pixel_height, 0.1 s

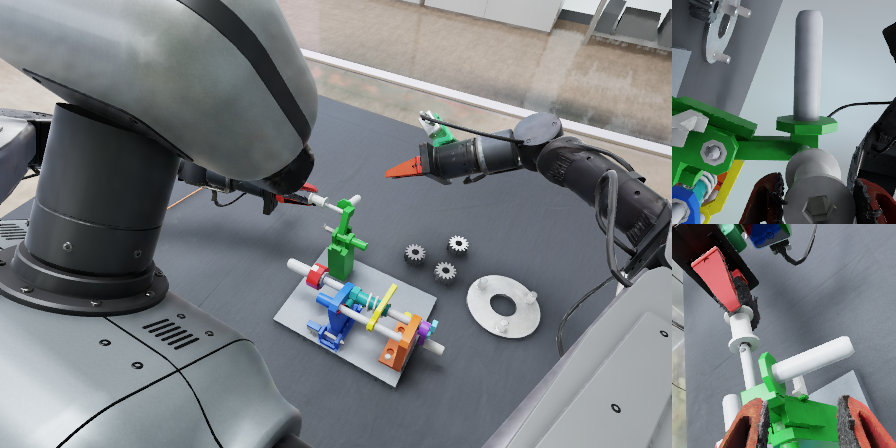R 110 473 523, -83 50 26, 56 67 49, 22. L -51 532 530, 96 10 -27, 18 -94 30, 23. Camera 696, 0 76 66, 100 0 0

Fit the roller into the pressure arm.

R398176223500500500499 L311197163500500500477
